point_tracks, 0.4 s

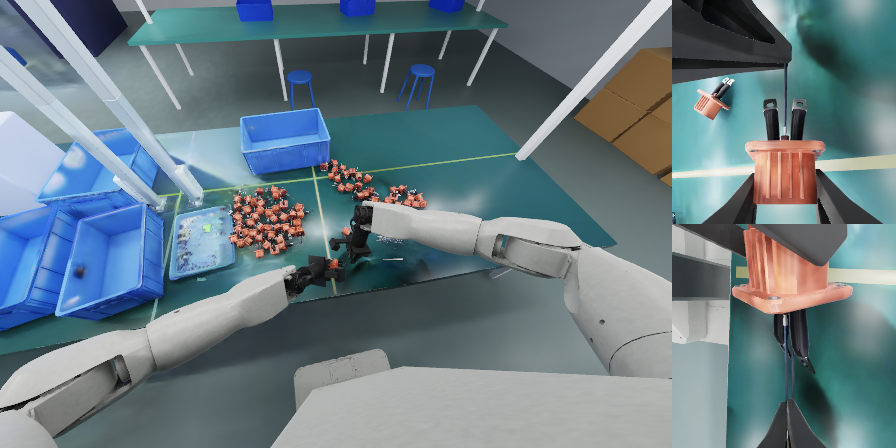R 65 142 823, -16 83 54, -25 -56 79, 1. L -21 153 802, 50 -7 86, 2 100 7, 32. Base. Head -12 57. Camera 852, 2 -55 -84
0: (359.8, 236.2, 0.759)
1: (353.8, 262.9, 0.815)
2: (352.1, 259.1, 0.832)
10: (311.1, 273.4, 0.698)
11: (330.5, 271.6, 0.804)
12: (330.2, 258.0, 0.800)
base: (0.000, 0.000, 0.000)
head: (-0.205, 1.001)

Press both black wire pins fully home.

0: (356.8, 236.5, 0.752)
1: (350.1, 263.8, 0.806)
2: (348.4, 260.2, 0.821)
10: (316.2, 273.7, 0.696)
11: (335.6, 267.9, 0.798)
12: (335.5, 262.6, 0.797)
